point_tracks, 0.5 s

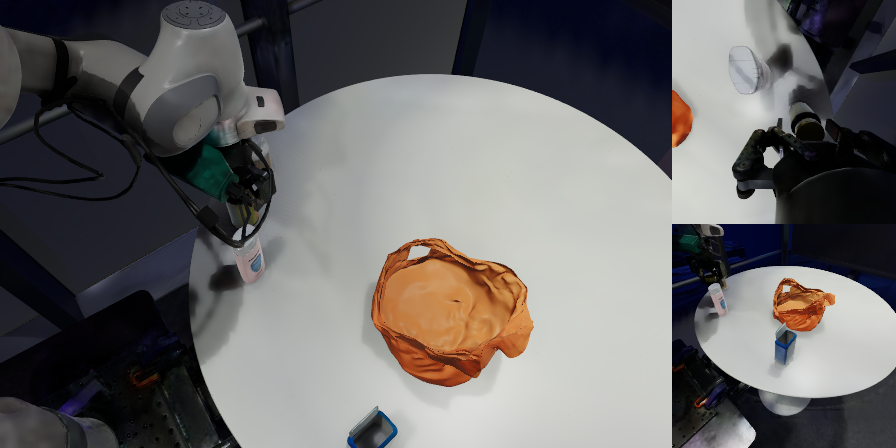R -160 -48 856, -1 54 84, -85 -44 28, 78. Camera 770, 0 -53 -85
0: (227.9, 147.5, 0.755)
1: (263.7, 208.2, 0.842)
2: (217.0, 183.2, 0.869)

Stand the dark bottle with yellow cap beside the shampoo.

0: (226.1, 149.6, 0.754)
1: (262.9, 209.6, 0.842)
2: (216.0, 184.4, 0.870)
